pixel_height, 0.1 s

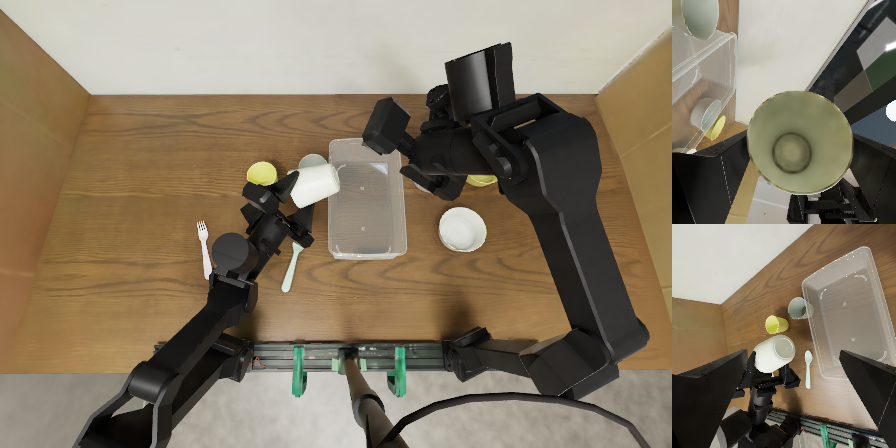R 84 428 259, -50 76 41, 76 61 -20, 86. L -61 542 257, 55 -4 83, -35 -92 19, 69. Camera 788, 0 95 32, 100 0 0

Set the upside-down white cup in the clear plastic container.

R374158366489501506500 L317182269493514468489
